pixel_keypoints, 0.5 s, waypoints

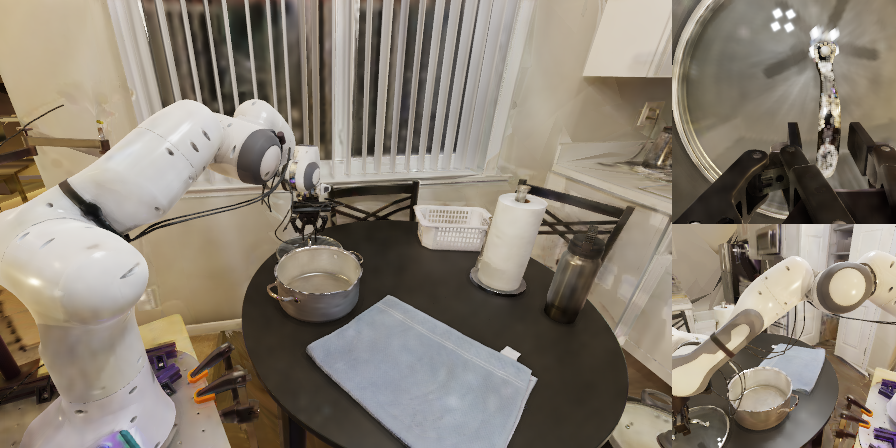R -98 56 1206, -1 90 43, -99 4 -10, 40. Camera 628, 1 -90 -43

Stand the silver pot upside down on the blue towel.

R471438447479486450465487449
